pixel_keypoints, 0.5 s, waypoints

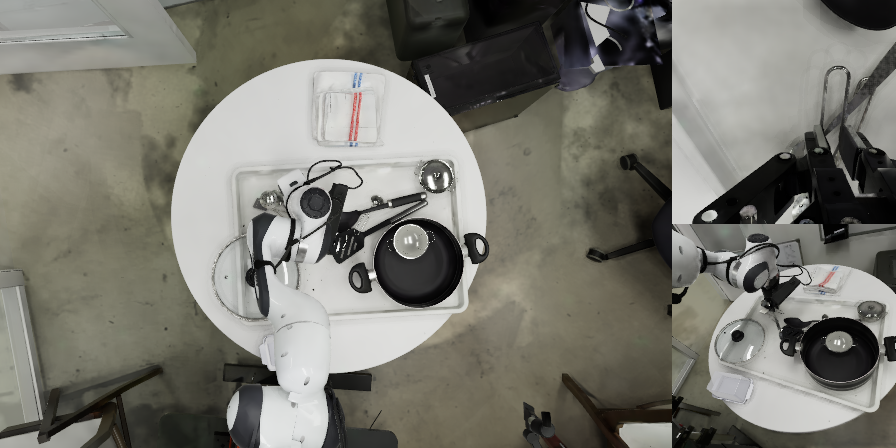R -115 -48 1471, -20 -1 98, -27 96 -4, 16. Camera 1526, 0 -4 -100

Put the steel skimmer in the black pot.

R521513438511506443509518443
